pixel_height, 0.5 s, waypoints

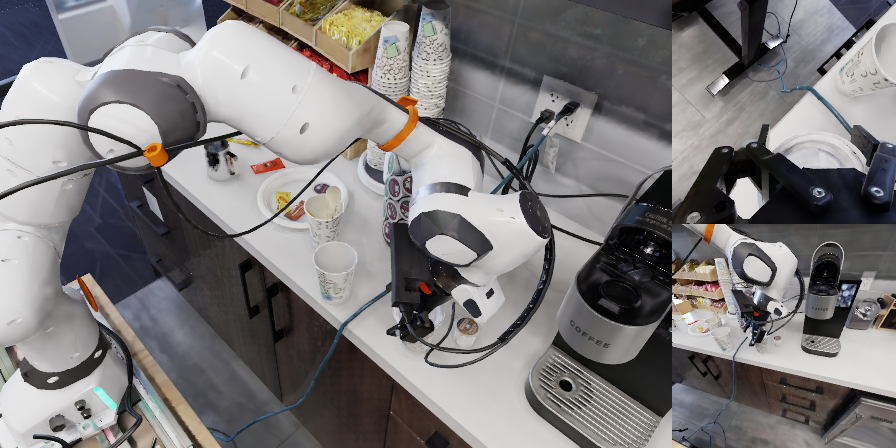R 96 744 560, -47 86 20, 4 -20 98, 83. Camera 863, 0 69 72, 100 0 0

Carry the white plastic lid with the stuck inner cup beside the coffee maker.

R401315139492447498490
